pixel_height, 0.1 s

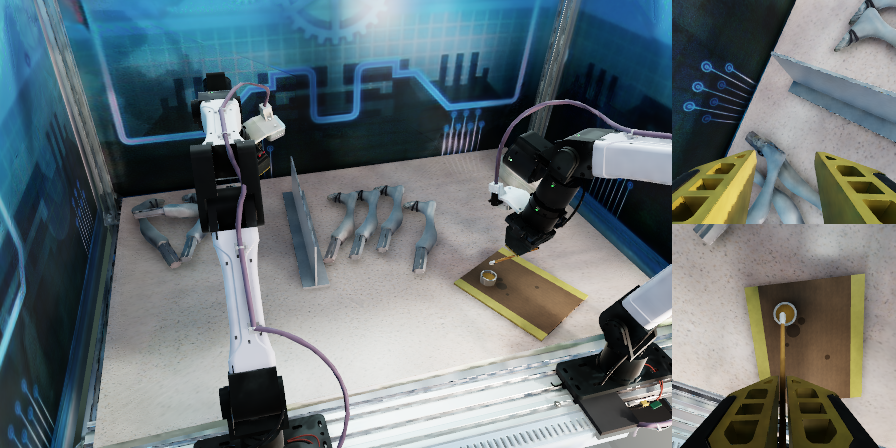R 348 625 752, -14 97 19, 80 0 59, 3. L -179 578 1004, 22 76 61, 61 38 -69, 41. Camera 751, 0 60 80, 100 -1 0

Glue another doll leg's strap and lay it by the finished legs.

R518250126500500500497 L228175139503518509499
